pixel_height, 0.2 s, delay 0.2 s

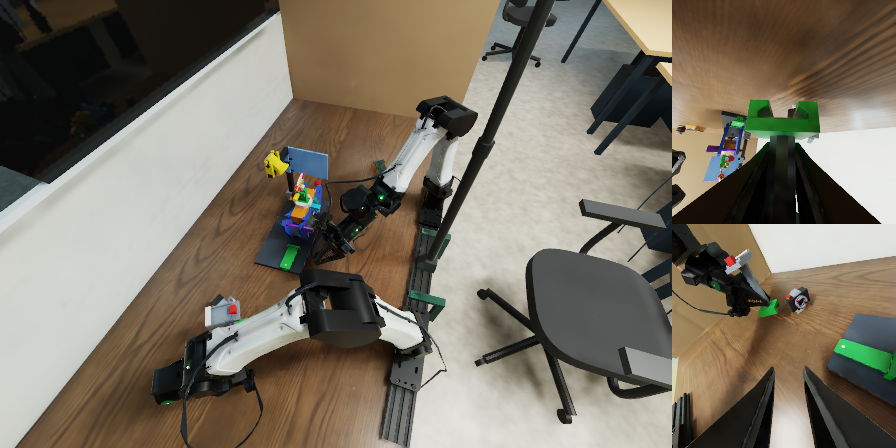R -50 658 404, -74 42 -52, -38 38 84, 29. L -234 694 228, -15 71 69, -96 6 -28, 23. Camera 782, 0 79 62, 100 0 0

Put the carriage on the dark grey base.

R317258124500500500499 L250304115499528506487
